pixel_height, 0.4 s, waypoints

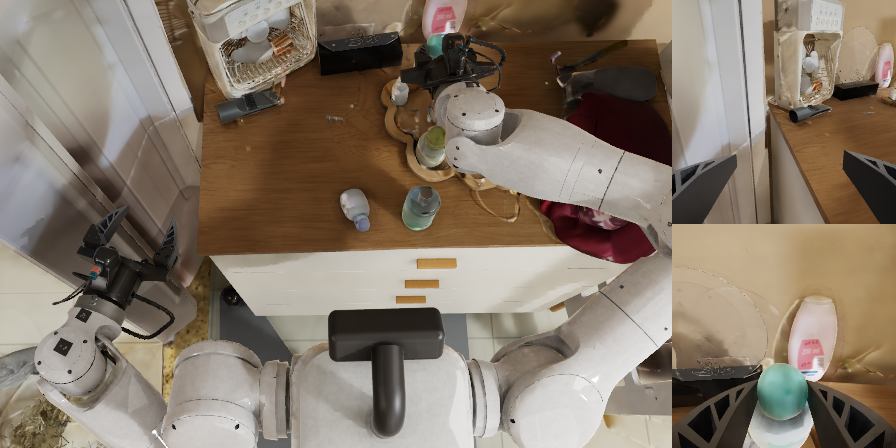R 180 908 591, -8 48 87, 100 -1 10, 34. L -304 966 306, 26 26 93, 97 -2 -26, 90. Camera 1083, 1 96 30, 100 -1 0

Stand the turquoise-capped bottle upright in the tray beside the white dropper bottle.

R437051169501502501466 L148219117
